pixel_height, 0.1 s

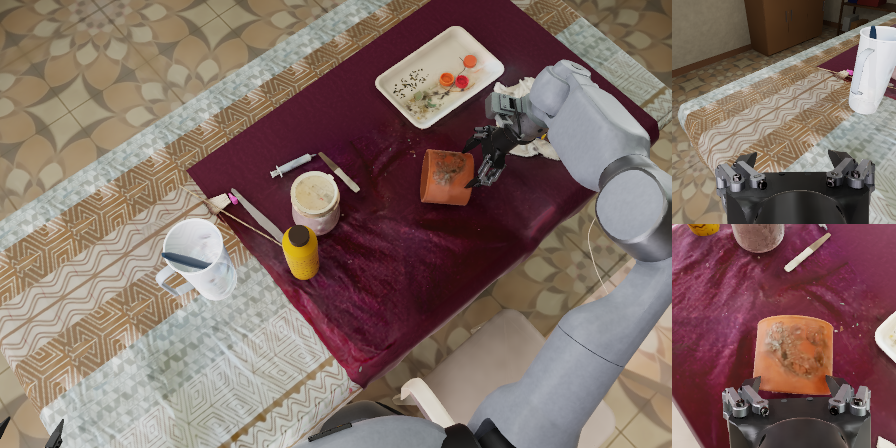R 276 1054 538, -34 94 0, 1 0 100, 82. L -501 977 31, 4 59 80, 100 0 -4, 90. Camera 1158, 0 93 37, 100 0 0

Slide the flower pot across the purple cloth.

R466171100500481495496
